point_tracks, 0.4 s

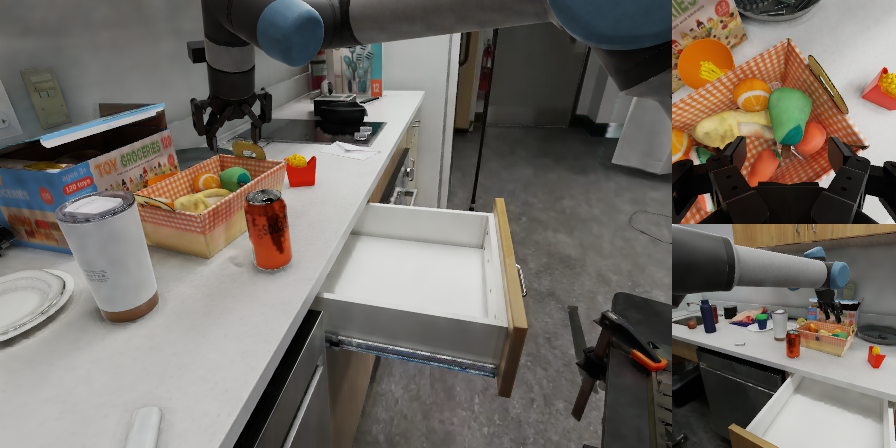R -190 -155 725, -15 67 73, 84 -30 45, 72. Camera 359, -4 -88 -47
0: (232.0, 81.7, 0.637)
1: (210.7, 146.6, 0.704)
2: (257.5, 136.6, 0.746)

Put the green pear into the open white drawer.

0: (236.2, 106.4, 0.698)
1: (215.1, 167.0, 0.754)
2: (259.7, 159.6, 0.796)
